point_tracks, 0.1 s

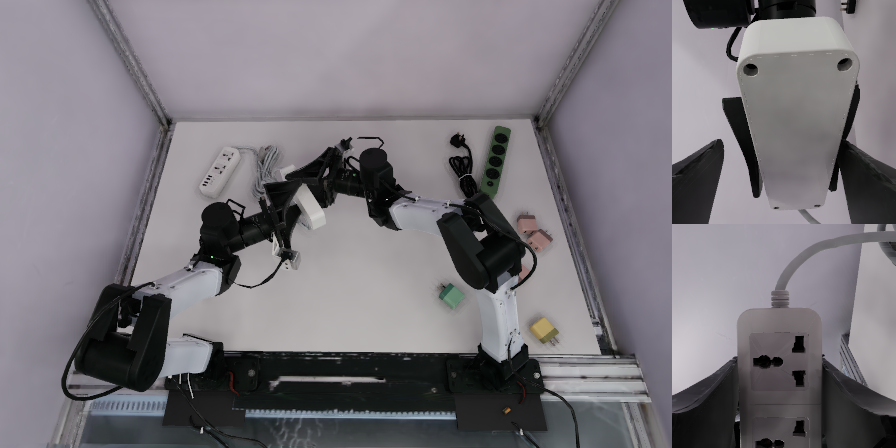R -88 -90 906, -95 -23 22, 6 55 83, 49. L -78 -57 870, 91 -36 20, 2 51 86, 76. Camera 945, -3 -49 -87
0: (348.0, 194.8, 0.880)
1: (294.2, 173.5, 0.877)
2: (298.6, 193.0, 0.935)
10: (246.0, 217.3, 0.846)
11: (301.6, 209.5, 0.911)
12: (297.4, 183.9, 0.829)

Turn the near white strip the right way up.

0: (348.2, 193.3, 0.873)
1: (295.5, 177.0, 0.885)
2: (296.9, 184.6, 0.907)
10: (245.6, 217.3, 0.846)
11: (301.2, 209.5, 0.911)
12: (297.0, 183.9, 0.829)
